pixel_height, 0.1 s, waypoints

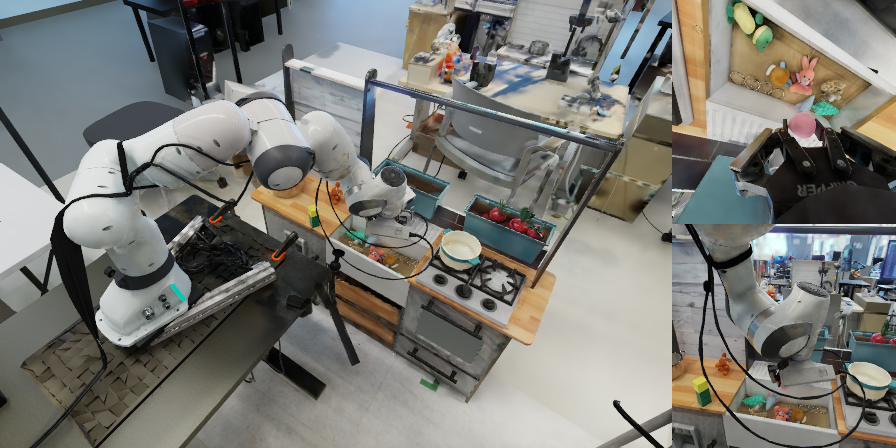R 166 954 912, 5 95 32, -98 0 17, 44. Camera 1152, 0 71 70, 100 0 0

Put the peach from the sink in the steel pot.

R381228207501503502460
